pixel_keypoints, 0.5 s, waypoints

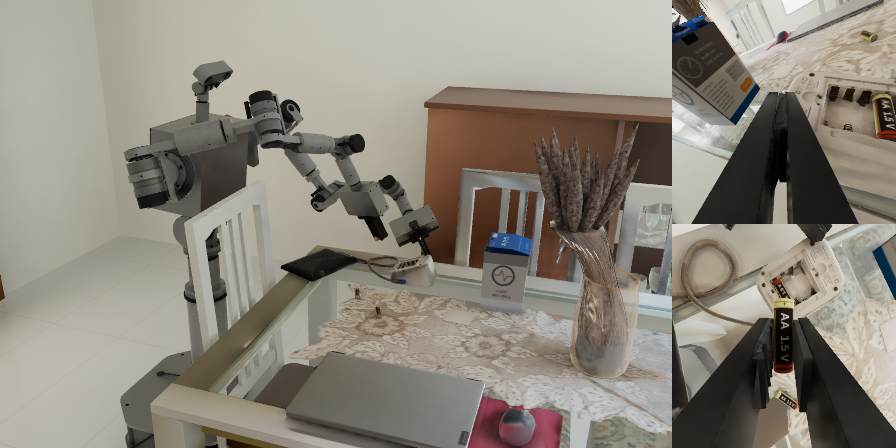R 130 30 1910, 43 82 37, 61 3 -79, 13. L 273 77 1975, 19 59 -78, -90 42 10, 0. Camera 836, 0 -94 -34

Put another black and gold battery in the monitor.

R538488509552535509558533516 L578503500586540501592536501
